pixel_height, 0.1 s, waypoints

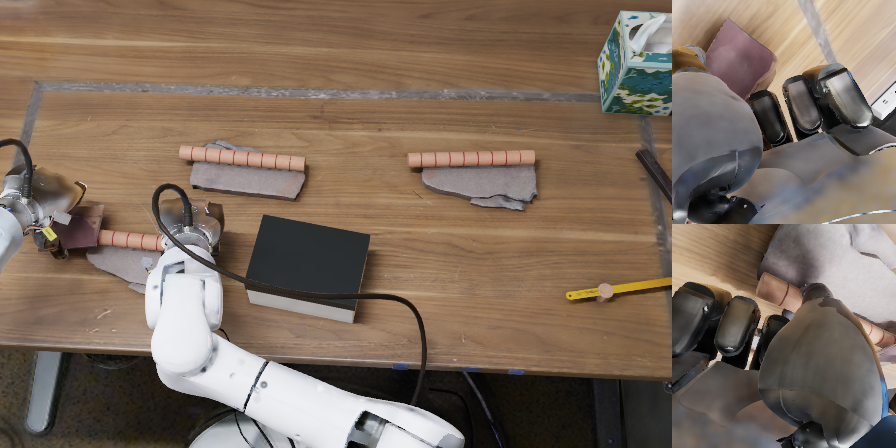R -242 1078 501, -20 98 5, -21 0 -98, 19, tips -18 -152 238, -19 -179 239, -3 -143 149, 20 -139 146, 38 -145 136. L -412 1067 523, -19 98 3, 5 -2 100, 73, tips -29 122 243, -30 209 243, -4 148 149, 15 150 144, 34 154 132. Camera 1114, 0 90 44, 100 0 0

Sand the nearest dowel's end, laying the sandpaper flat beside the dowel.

R176245034499500500491t500500500i500500500 L049234034497498501487t500500500i500499500m500500500
